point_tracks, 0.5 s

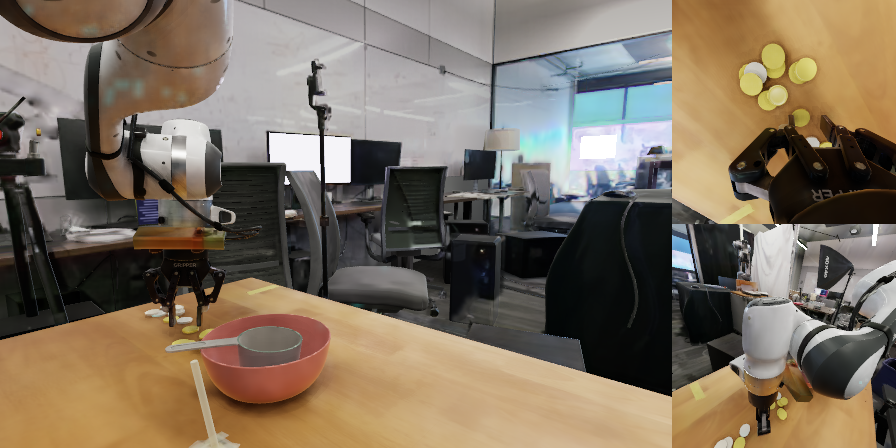R -270 172 719, -3 99 10, -98 -2 -17, 39. Camera 285, -2 -99 -14
0: (185.9, 253.8, 0.707)
1: (203.2, 319.1, 0.724)
2: (169.0, 319.9, 0.714)

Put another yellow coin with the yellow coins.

0: (186.4, 254.4, 0.704)
1: (207.4, 318.6, 0.725)
2: (173.1, 320.7, 0.716)
